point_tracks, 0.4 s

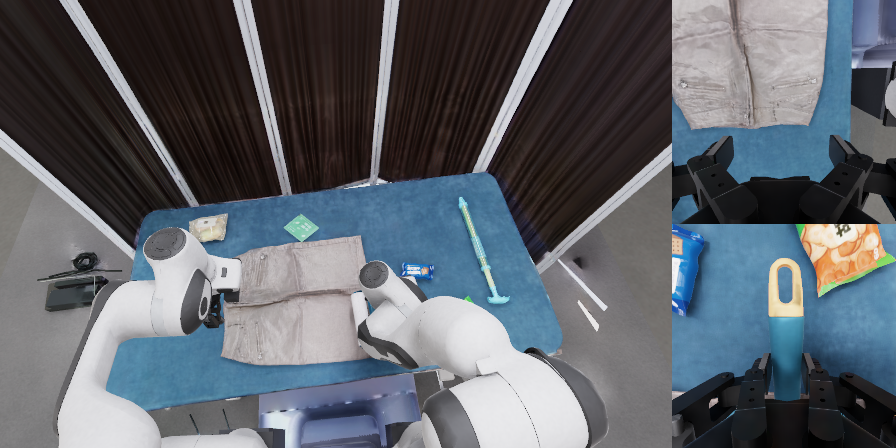R 172 262 1102, 27 46 85, 12 86 -50, 27. L -280 191 899, 2 49 87, 5 87 -49, 85. Camera 1181, -2 -50 -87
0: (387.4, 300.2, 1.000)
1: (391.8, 303.9, 1.114)
2: (394.9, 319.1, 1.090)
10: (205.8, 285.3, 0.794)
11: (219.6, 323.6, 0.873)
12: (223.9, 281.8, 0.924)

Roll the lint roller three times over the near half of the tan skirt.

0: (368.4, 301.4, 0.997)
1: (375.7, 309.5, 1.104)
2: (376.8, 316.0, 1.094)
